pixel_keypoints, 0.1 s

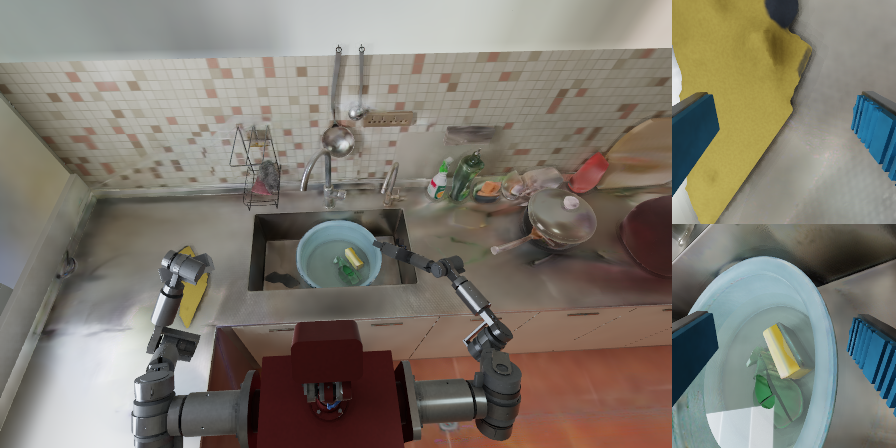R 190 89 1397, -47 -20 86, 80 30 51, 74. L -483 176 1223, -13 27 95, 92 -32 22, 74. Camera 1413, 1 -56 -83

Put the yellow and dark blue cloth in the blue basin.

R567546501540529500556538501 L348560505368555507342571504
